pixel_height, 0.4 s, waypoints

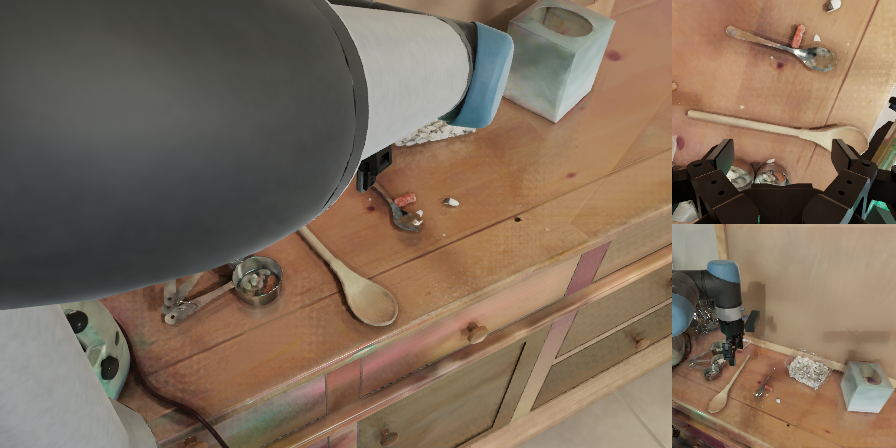R -5 569 576, 0 100 0, 73 0 -69, 85. Camera 711, -1 76 65, 100 1 0

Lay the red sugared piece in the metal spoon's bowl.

R383168087500517500500
